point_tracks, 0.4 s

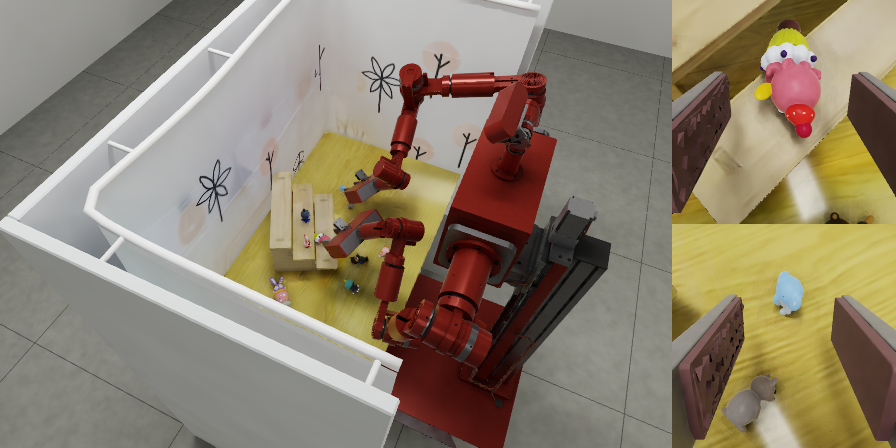R 54 -122 1632, -45 0 90, 77 -51 38, 37. L -15 40 1448, -50 10 86, 66 -61 45, 51. Camera 1302, 0 -59 -80
0: (369.9, 185.3, 1.524)
1: (345.4, 191.8, 1.621)
2: (358.2, 183.7, 1.643)
10: (352.1, 234.0, 1.345)
11: (338.8, 230.1, 1.464)
12: (323.2, 244.6, 1.432)

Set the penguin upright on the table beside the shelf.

0: (370.0, 185.3, 1.524)
1: (345.7, 191.7, 1.621)
2: (358.2, 183.9, 1.642)
10: (342.9, 234.4, 1.386)
11: (330.7, 230.3, 1.505)
12: (315.2, 244.8, 1.473)
